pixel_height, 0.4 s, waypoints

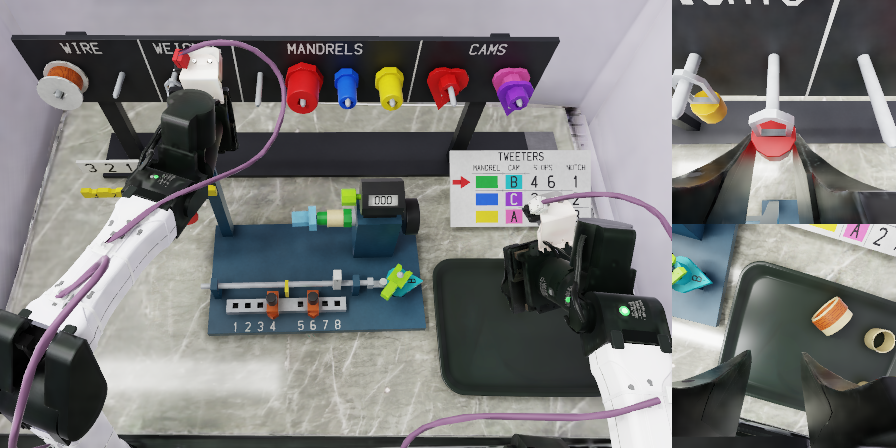R 304 760 297, -18 76 62, 96 -1 29, 47. L -177 688 549, -1 32 95, 100 0 1, 34. Camera 951, 2 89 46, 100 -3 0

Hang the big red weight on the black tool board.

R520281191499500500499 L214111265501499500466
